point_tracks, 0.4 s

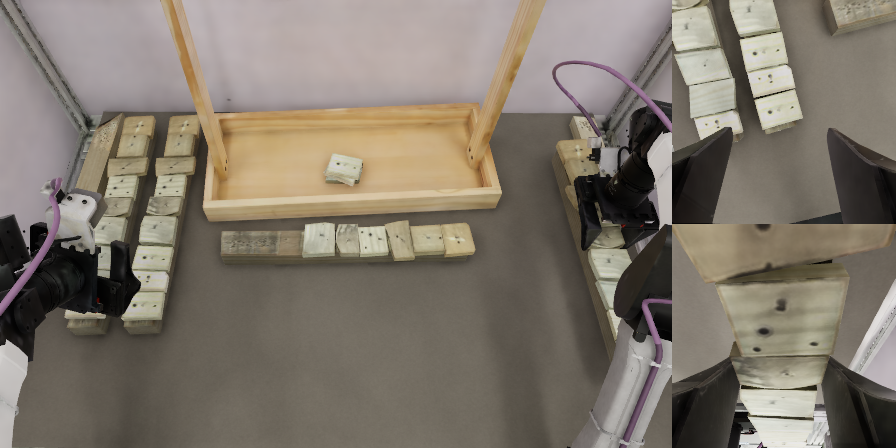R 463 29 892, 0 51 86, 100 1 -1, 61. L -330 76 745, 19 -26 95, 97 21 -14, 80. Camera 875, -1 -51 -86
0: (638.3, 203.1, 0.788)
1: (580.1, 240.6, 0.892)
2: (626.9, 241.1, 0.891)
10: (47.9, 311.5, 0.631)
11: (139.3, 284.6, 0.738)
12: (76.7, 269.1, 0.752)

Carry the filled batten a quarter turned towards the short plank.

0: (641.8, 198.4, 0.788)
1: (595.0, 233.1, 0.895)
2: (617.6, 232.9, 0.895)
10: (48.1, 311.5, 0.631)
11: (139.5, 284.6, 0.738)
12: (76.7, 269.1, 0.752)
